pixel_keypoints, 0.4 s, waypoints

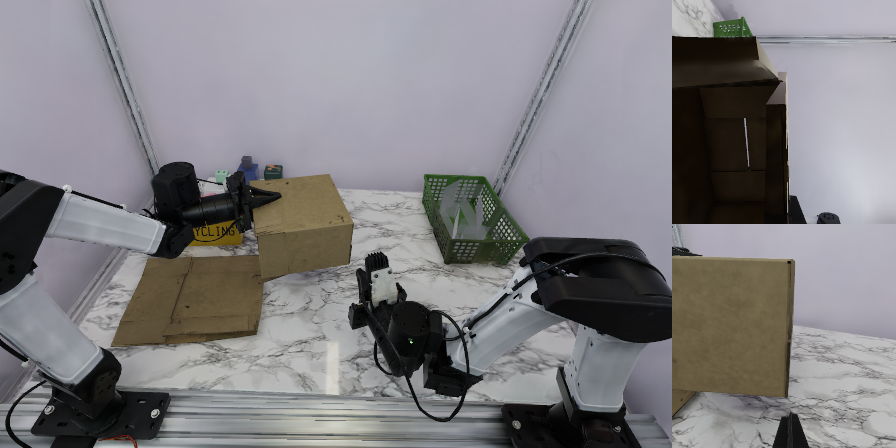R 47 102 631, -34 -61 71, 94 -20 28, 0. L -128 -56 675, 91 -22 35, 5 -78 -63, 2. Camera 640, 5 -76 -64

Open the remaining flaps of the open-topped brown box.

R529623550499556541508552541 L381478500439456503440465497
